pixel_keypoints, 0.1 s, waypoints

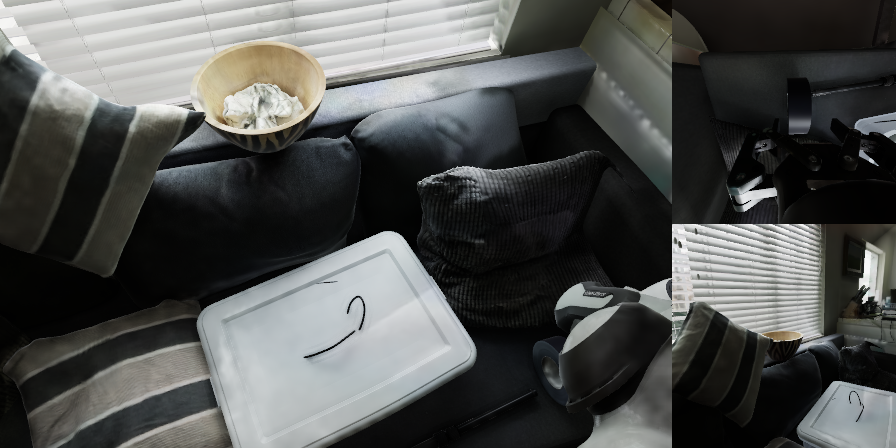R 548 298 973, -1 54 84, -97 20 -14, 87. Camera 1179, 0 -53 -85

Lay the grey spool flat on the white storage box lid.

R760687562753701556715718557
